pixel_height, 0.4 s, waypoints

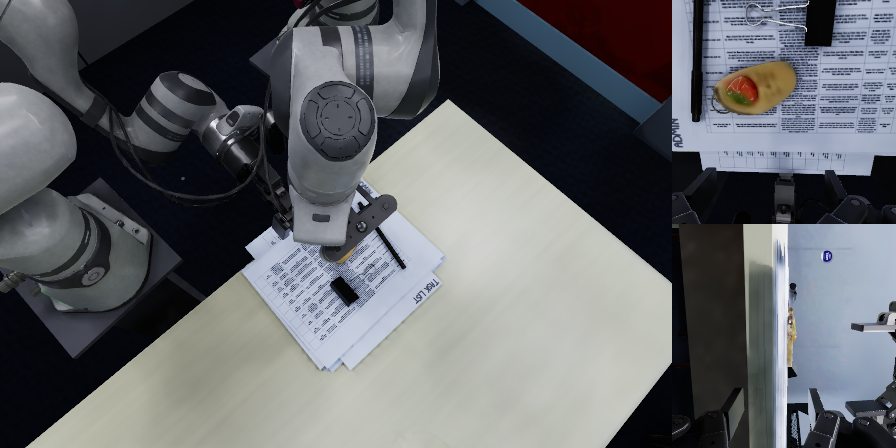R -82 751 320, 66 1 -75, 1 -100 0, 58. L -39 674 286, -12 98 14, -75 1 -66, 88. Camera 755, 0 93 36, 100 0 0

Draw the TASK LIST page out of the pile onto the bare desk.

R291210005500500500499 L300209035501500502500
